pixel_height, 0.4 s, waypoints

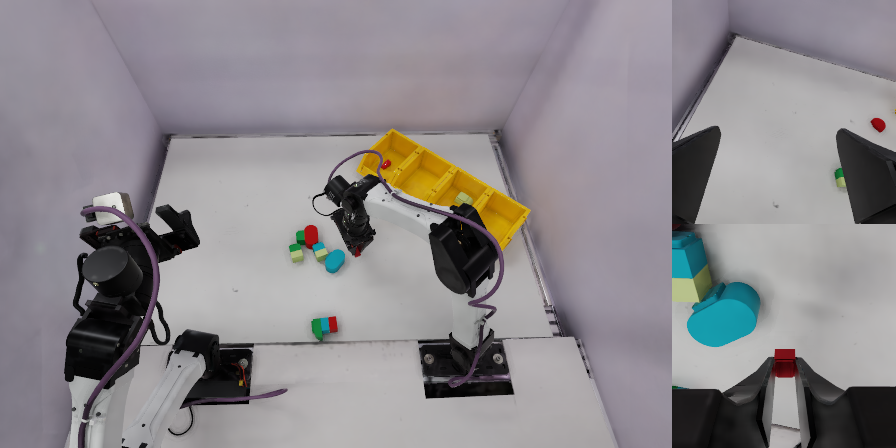R 51 877 452, -8 99 14, 91 1 42, 14. L -325 580 354, -18 13 98, 96 -18 20, 95. Camera 947, 0 86 51, 100 0 0

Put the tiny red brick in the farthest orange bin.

R376191104541490495486 L159221367
